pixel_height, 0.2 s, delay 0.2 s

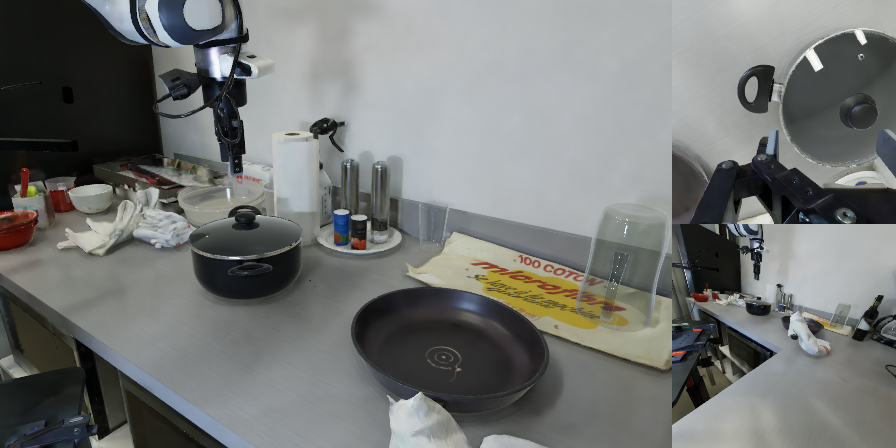R -194 211 857, -1 100 10, -41 -9 91, 80. Camera 499, 0 35 94, 100 0 0

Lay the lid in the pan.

R241181241492502499499
